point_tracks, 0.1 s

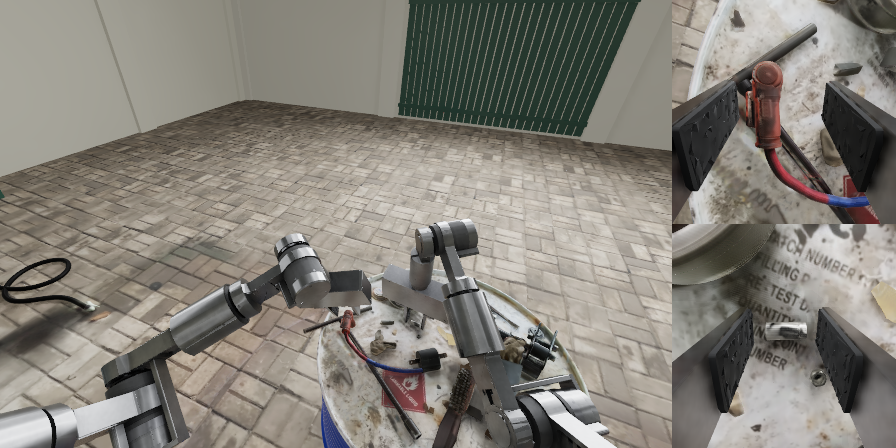R 207 250 832, 13 69 72, 85 30 -44, 36. L 26 209 775, 31 53 79, 95 -12 -29, 47. Base. Camera 688, 0 -83 -55
0: (418.2, 296.1, 0.746)
1: (405.4, 315.7, 0.844)
2: (426.0, 325.0, 0.819)
10: (330.5, 292.3, 0.680)
11: (360.0, 309.6, 0.765)
12: (333.6, 310.8, 0.785)
base: (0.000, 0.000, 0.000)

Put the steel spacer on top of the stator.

0: (418.5, 296.9, 0.748)
1: (407.4, 317.1, 0.845)
2: (424.7, 324.8, 0.824)
10: (330.6, 292.3, 0.680)
11: (359.9, 309.6, 0.765)
12: (333.6, 310.8, 0.785)
